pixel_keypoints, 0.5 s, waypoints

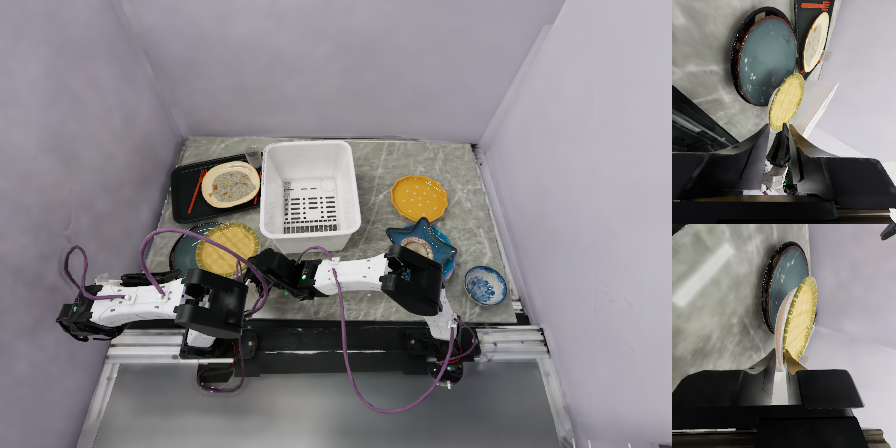R -236 112 917, -81 5 59, -46 -68 -57, 15. L -407 136 829, 5 -36 93, 6 -93 -37, 32. Camera 959, 3 -51 -86

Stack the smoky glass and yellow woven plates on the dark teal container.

R419544519392551508388544516 L312623500338569502341592498
